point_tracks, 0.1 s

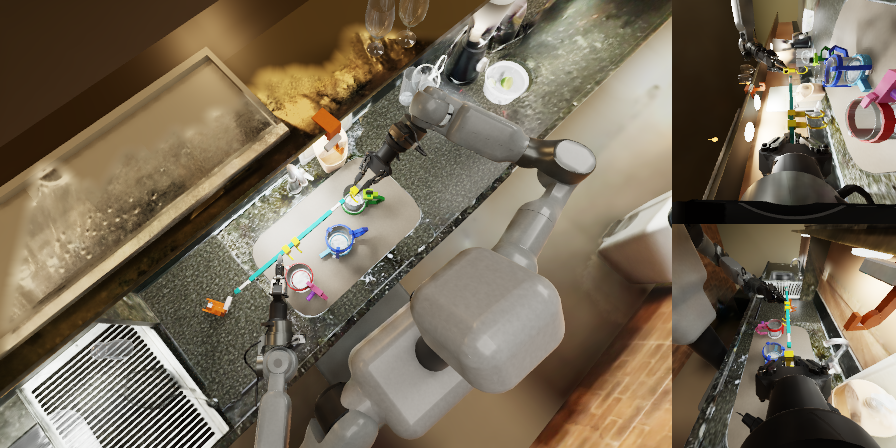R 60 -103 1116, -56 63 53, -68 -72 14, 22. L -158 97 1079, -1 -96 30, 0 30 96, 12. Camera 1272, 0 -29 -96
0: (382.3, 159.1, 1.052)
1: (361.5, 193.8, 1.113)
2: (351.8, 183.7, 1.119)
10: (278.8, 301.4, 1.043)
11: (281.1, 259.5, 1.094)
12: (279.6, 257.1, 1.063)

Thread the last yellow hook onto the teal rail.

0: (381.7, 160.0, 1.061)
1: (358.6, 192.2, 1.121)
2: (353.9, 187.5, 1.124)
10: (278.8, 301.4, 1.043)
11: (280.9, 259.1, 1.088)
12: (279.9, 257.6, 1.069)
